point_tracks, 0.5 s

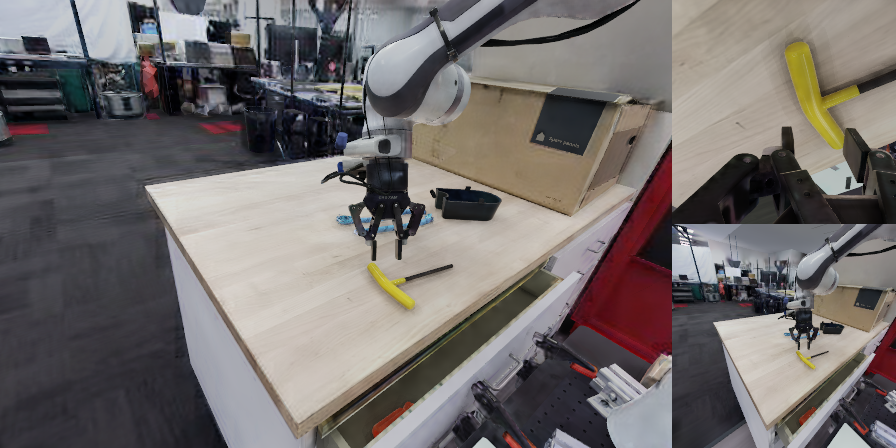R 92 54 602, 1 99 11, 100 -1 6, 42. Camera 397, 9 -87 -48
0: (386.8, 187.8, 0.588)
1: (369.5, 253.5, 0.600)
2: (402.5, 252.8, 0.604)

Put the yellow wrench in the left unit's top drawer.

0: (369.0, 177.9, 0.645)
1: (360.2, 239.7, 0.627)
2: (390.2, 236.9, 0.643)
